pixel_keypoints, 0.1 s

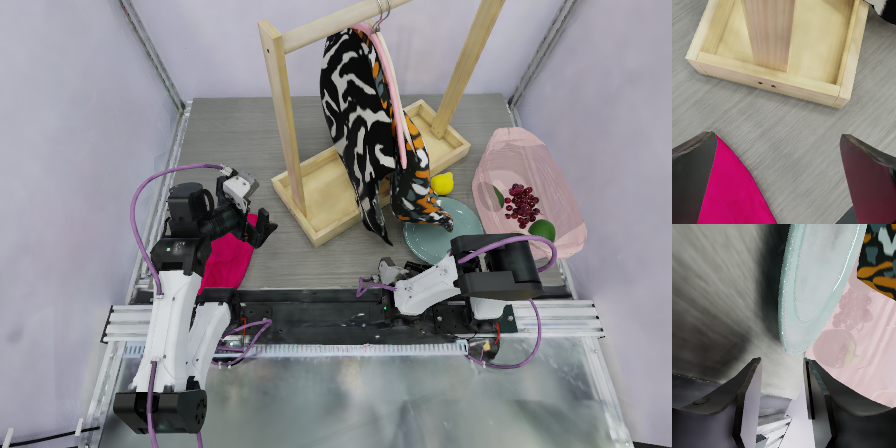R 263 125 911, 35 -47 81, 18 -81 -55, 30. L -176 -26 813, 60 -40 69, 75 59 -31, 86. Camera 902, -1 -46 -89

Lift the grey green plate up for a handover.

R589618508593578502598561505 L382516500
